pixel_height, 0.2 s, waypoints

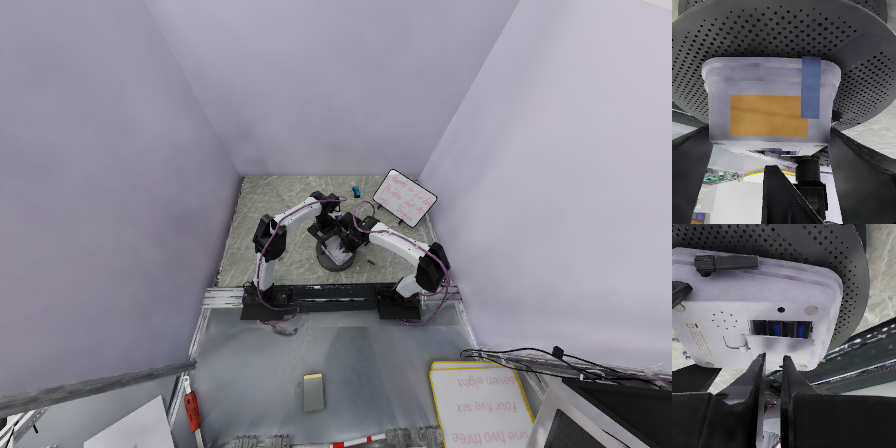R 62 839 350, -15 97 17, 65 23 -73, 12. L 6 852 401, 13 98 -16, 75 1 66, 84. Camera 972, 3 87 50, 100 -3 0

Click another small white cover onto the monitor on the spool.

R343249129502502501499 L329242093498500511459
